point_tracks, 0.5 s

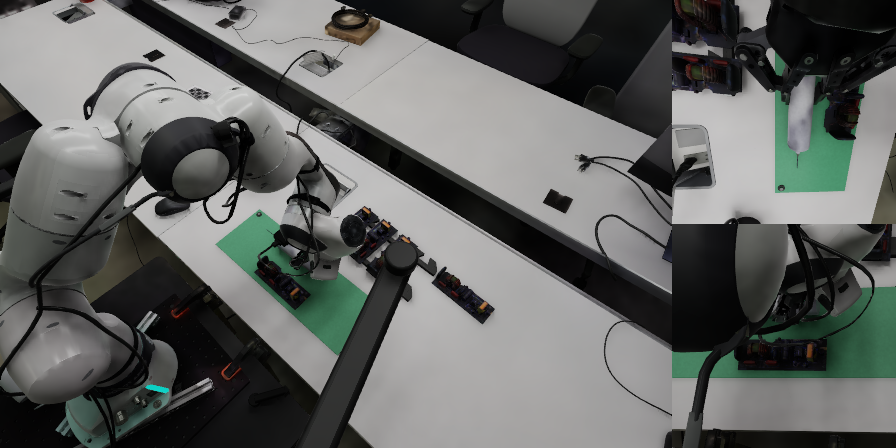R -101 91 1080, -41 22 89, -66 61 -45, 42. Camera 977, 0 -57 -82
0: (315.8, 248.7, 0.973)
1: (308.3, 248.5, 1.094)
2: (293.4, 262.3, 1.066)

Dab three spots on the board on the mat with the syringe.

0: (316.4, 247.1, 0.988)
1: (303.7, 249.5, 1.100)
2: (298.6, 254.2, 1.091)
